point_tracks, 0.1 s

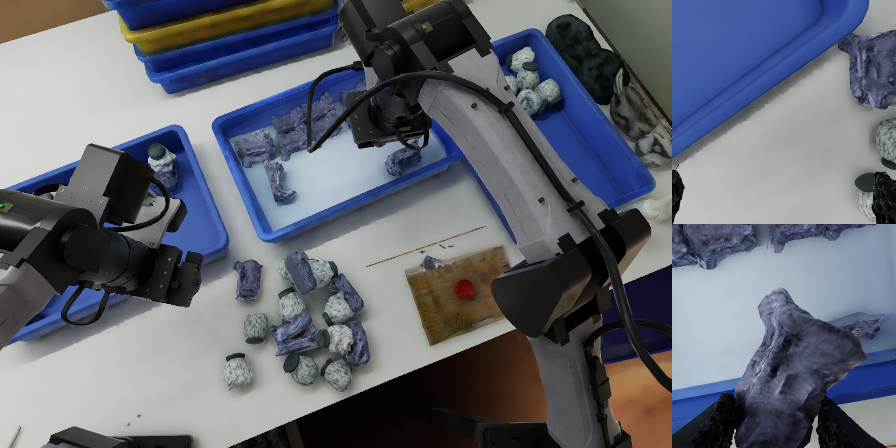R 62 -133 634, -7 12 99, 98 -19 9, 42. L -237 74 587, 4 28 96, 98 17 -9, 93. Camera 702, 0 -35 -94
0: (395.0, 101.3, 0.515)
1: (357.5, 137.7, 0.631)
2: (398.5, 130.6, 0.637)
10: (116.3, 261.3, 0.472)
11: (202.3, 285.6, 0.582)
12: (124.5, 270.7, 0.592)

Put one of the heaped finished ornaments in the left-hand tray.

0: (394.9, 101.2, 0.515)
1: (359.2, 137.3, 0.631)
2: (396.7, 130.8, 0.636)
10: (148.2, 255.3, 0.467)
11: (226.1, 278.0, 0.581)
12: (142.9, 271.3, 0.583)
